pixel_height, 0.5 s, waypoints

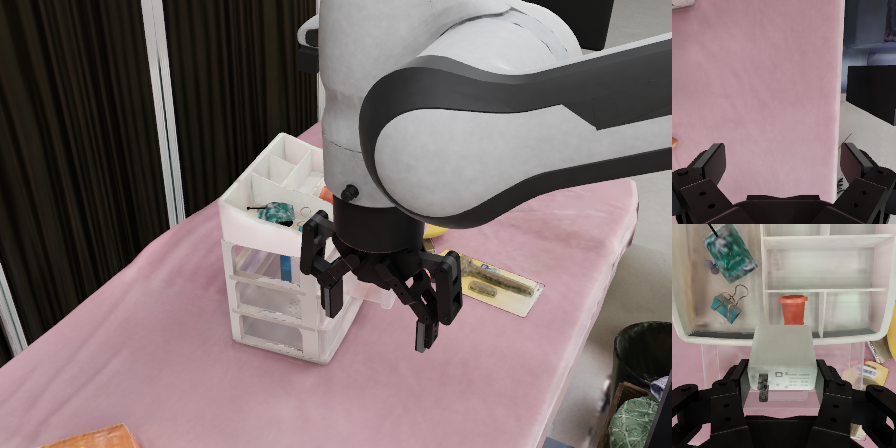R 27 481 842, -8 100 1, 36 2 93, 46. L 34 451 493, 1 100 1, 86 -1 -51, 85. Camera 760, -1 57 82, 100 1 0

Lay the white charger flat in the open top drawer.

R398203221515499534460
